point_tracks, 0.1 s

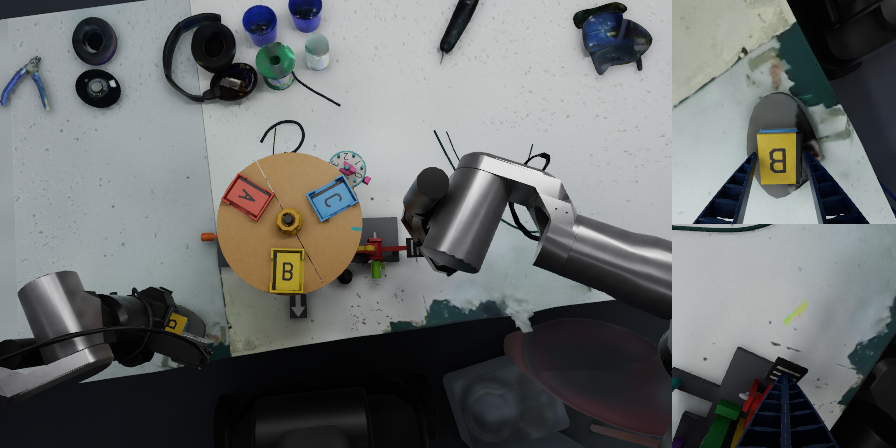R 140 37 782, -1 17 99, 53 84 -14, 0. L -294 174 813, 9 19 98, -35 92 -14, 47. Camera 859, 0 -17 -99
0: (435.6, 235.7, 0.664)
1: (416.2, 241.0, 0.784)
2: (422.8, 251.2, 0.781)
10: (130.5, 326.2, 0.695)
11: (158.8, 342.7, 0.808)
12: (174.4, 305.9, 0.818)

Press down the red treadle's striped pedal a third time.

0: (435.5, 235.8, 0.664)
1: (416.1, 241.2, 0.784)
2: (422.7, 251.3, 0.781)
10: (128.6, 326.6, 0.690)
11: (157.1, 343.1, 0.803)
12: (172.8, 306.4, 0.813)
